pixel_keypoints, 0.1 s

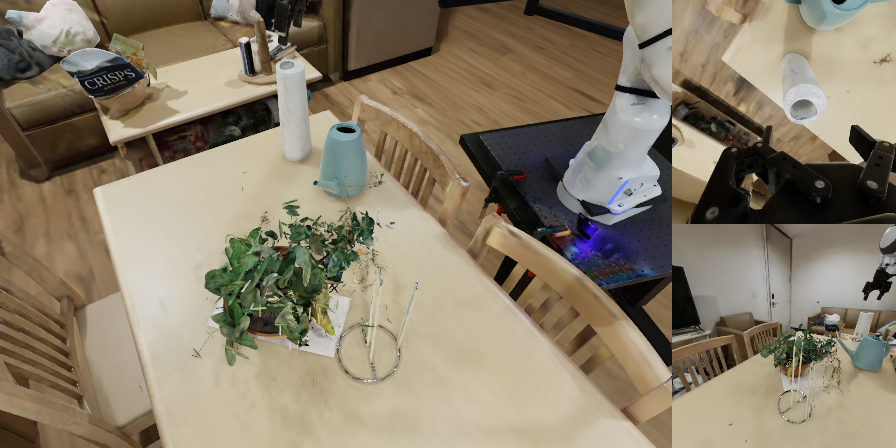R -108 -444 990, -18 58 80, -31 74 -60, 88. Camera 816, -1 -65 -76

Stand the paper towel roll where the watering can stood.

done
